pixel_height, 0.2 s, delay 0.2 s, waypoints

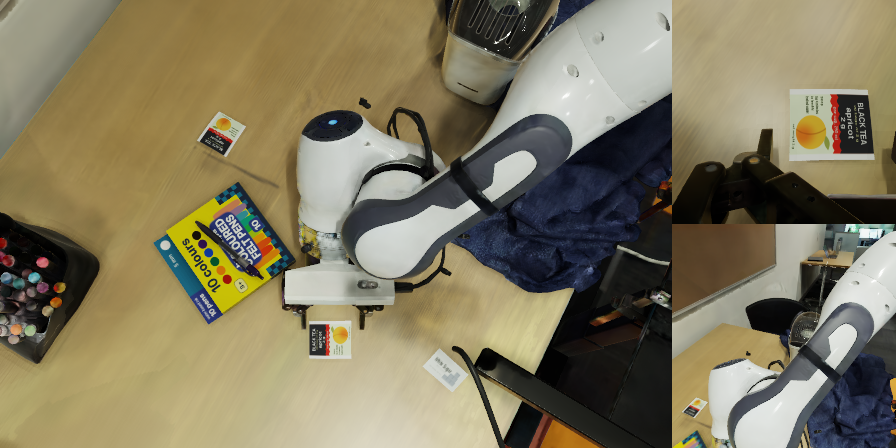R -5 950 117, 0 83 -56, -100 0 0, 81. Camera 980, 0 96 28, 100 0 0

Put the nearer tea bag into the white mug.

R331329020498499500499
